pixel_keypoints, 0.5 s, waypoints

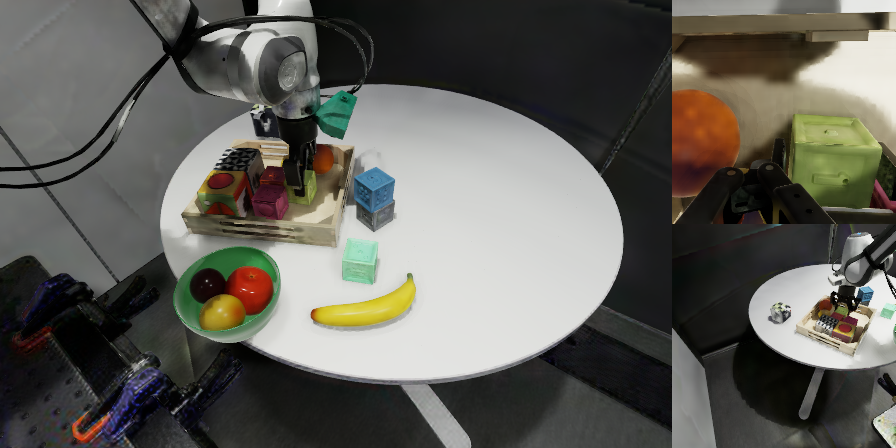R -67 -86 753, 3 73 69, -21 68 -71, 64. Camera 498, -4 -72 -69

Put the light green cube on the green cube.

R460355484468426461464438515
